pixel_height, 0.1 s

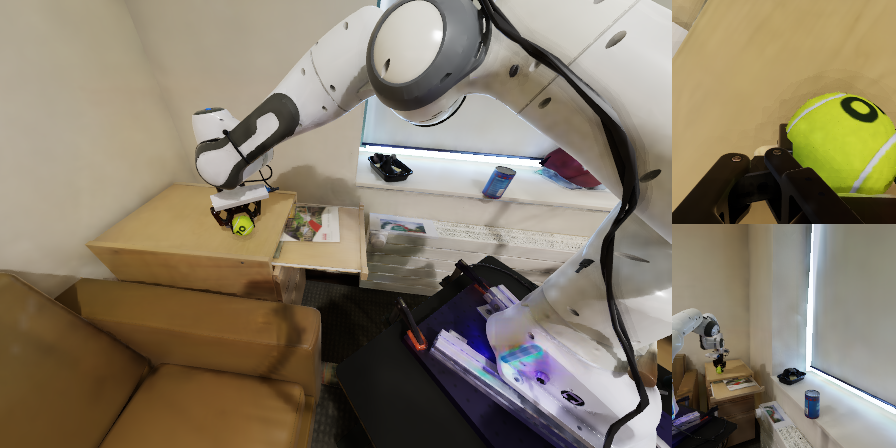R -277 471 533, 1 100 0, -85 1 -53, 60. Camera 499, 4 64 77, 100 -6 0

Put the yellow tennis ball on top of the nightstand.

R244230014501500500460
